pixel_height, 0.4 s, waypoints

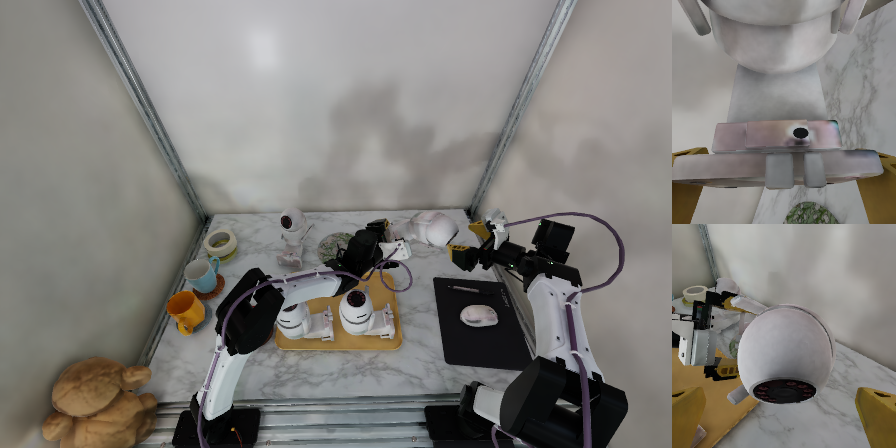R 306 536 463, -63 27 73, 75 -4 66, 93. L 153 640 553, 63 24 74, 32 79 -53, 88. Camera 841, -2 72 69, 100 2 0

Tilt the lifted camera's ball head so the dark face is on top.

R455233305500499501501 L391237207501499499459
